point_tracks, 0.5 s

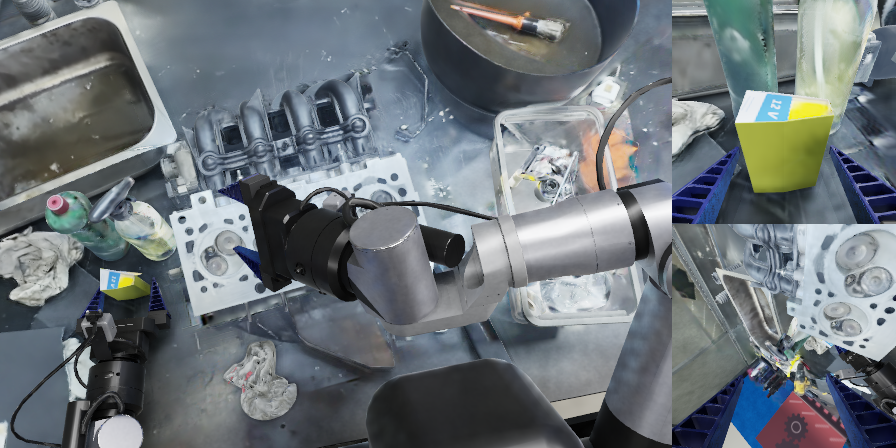R -136 -5 741, -65 -23 73, 15 90 42, 84. L -377 111 1016, -10 -86 51, 99 -10 3, 91. Camera 1034, 0 -30 -95
0: (286.4, 244.1, 0.654)
1: (224.6, 184.4, 0.719)
2: (242.3, 254.7, 0.763)
10: (122.0, 349.2, 0.955)
11: (158.8, 282.0, 1.017)
12: (97.5, 288.2, 1.014)

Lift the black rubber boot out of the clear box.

0: (286.1, 244.2, 0.654)
1: (225.6, 189.9, 0.722)
2: (240.7, 249.9, 0.760)
10: (121.9, 349.0, 0.955)
11: (159.2, 281.7, 1.017)
12: (97.1, 288.0, 1.014)
